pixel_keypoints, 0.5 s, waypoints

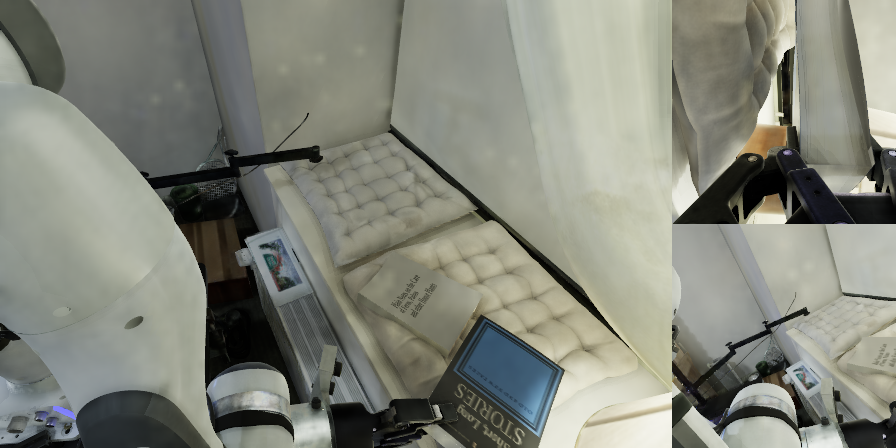R 151 278 510, 98 -4 20, 11 -73 -68, 43. Camera 688, 0 -71 -70

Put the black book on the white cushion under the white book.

R507666636557614664560601721
